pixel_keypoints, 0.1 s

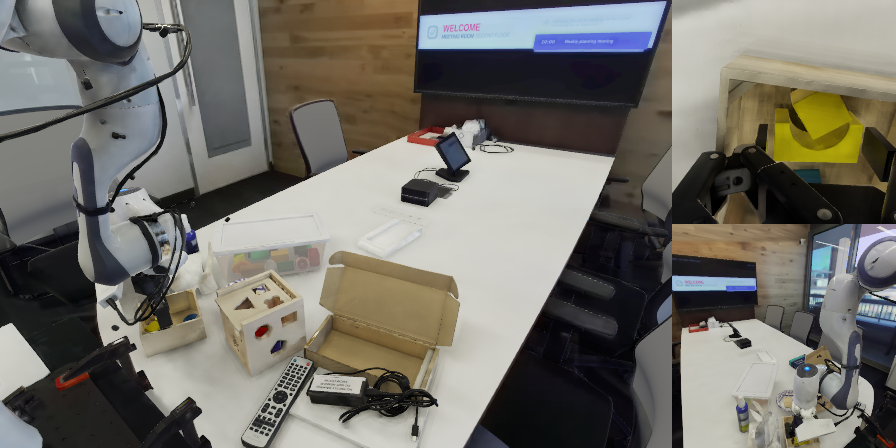R -410 241 893, 2 89 45, -55 -37 75, 72. Camera 636, -2 -89 -45

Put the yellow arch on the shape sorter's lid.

R318589502335668499326632505
